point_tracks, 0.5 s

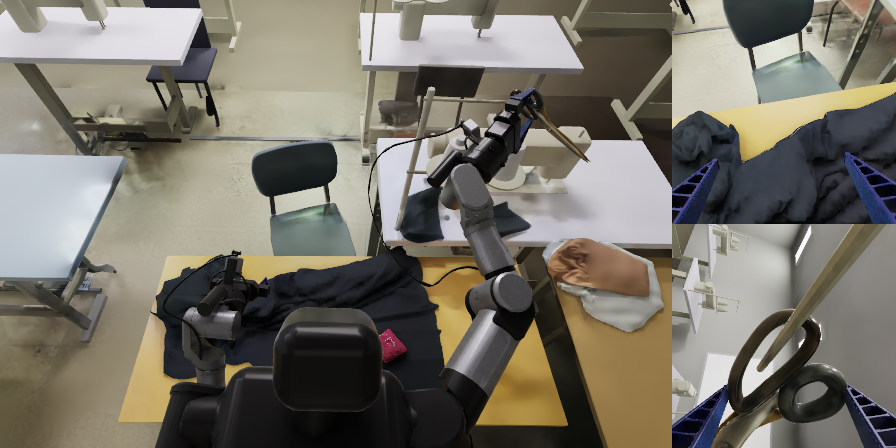R 473 -287 929, 63 -74 25, -34 -55 -76, 91. L -267 161 1163, 10 -30 95, 99 12 -7, 103. Camera 1297, 1 -56 -83
0: (504.6, 139.8, 0.899)
1: (529.1, 123.5, 0.971)
2: (531.1, 87.5, 0.887)
10: (234.5, 295.7, 1.049)
11: (268.2, 279.3, 1.159)
12: (228.7, 274.2, 1.167)

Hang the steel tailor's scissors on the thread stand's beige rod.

0: (497.3, 142.5, 0.905)
1: (515.5, 120.0, 0.973)
2: (527.0, 100.5, 0.910)
